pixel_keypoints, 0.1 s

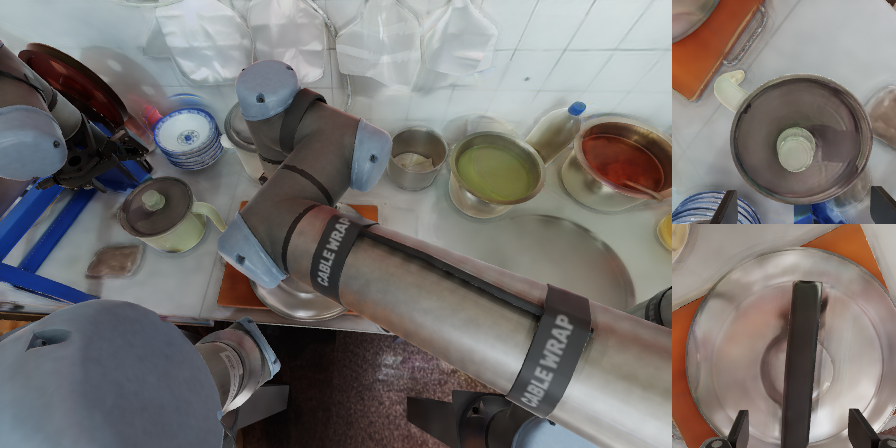R -71 -19 633, 3 45 89, 87 43 -24, 70. L -435 -94 636, -1 35 94, -81 54 -21, 88. Camera 766, -3 -46 -89

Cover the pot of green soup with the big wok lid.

R458439500448476501487505497 L247381500
